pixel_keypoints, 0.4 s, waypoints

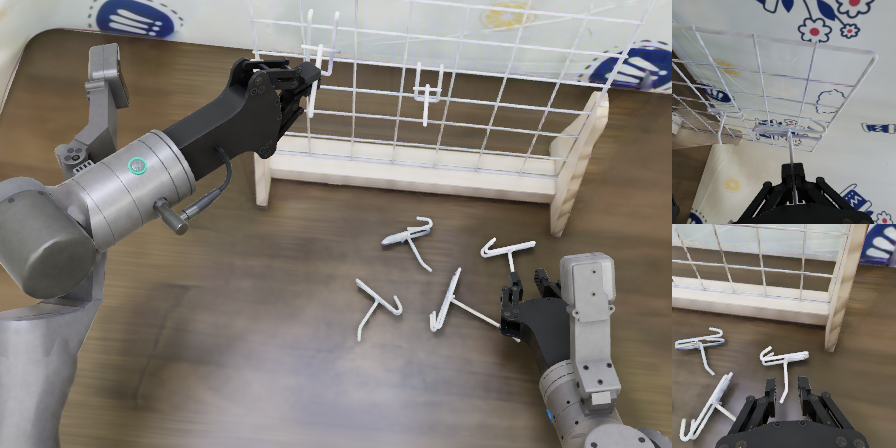R 208 62 905, -10 -60 79, 99 -11 5, 21. L -22 -123 696, 74 -54 41, -2 -62 -78, 3. Camera 905, 0 -43 -90

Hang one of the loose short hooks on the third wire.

R718685525664572522705565523 L362355511475240515476265510
